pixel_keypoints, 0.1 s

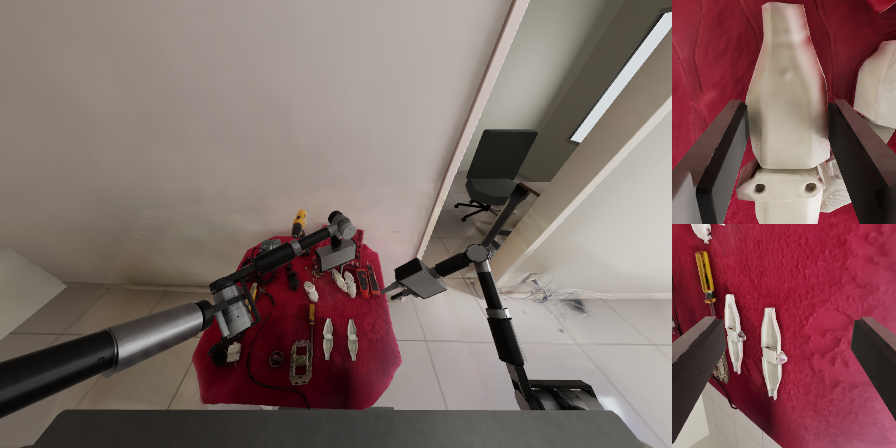R 184 243 649, -69 56 46, 72 54 43, 49. L 2 210 788, 1 78 63, 89 -29 35, 29. Base. Camera 718, 0 -77 -63

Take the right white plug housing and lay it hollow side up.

R582584504543597492556610503 L495542463503568463498572479 B500500498
